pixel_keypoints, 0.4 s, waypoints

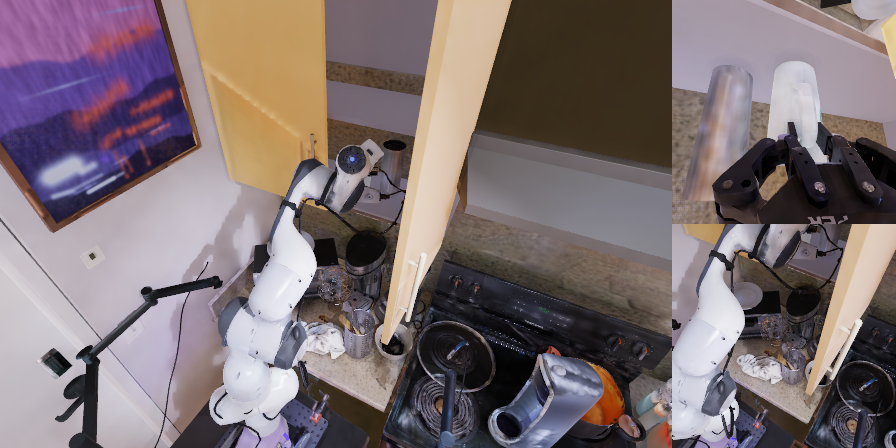R 75 -173 1162, 11 -5 99, -99 -5 11, 23. Camera 1354, 0 -75 -66

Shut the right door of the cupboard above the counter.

R520420502531427501513425503
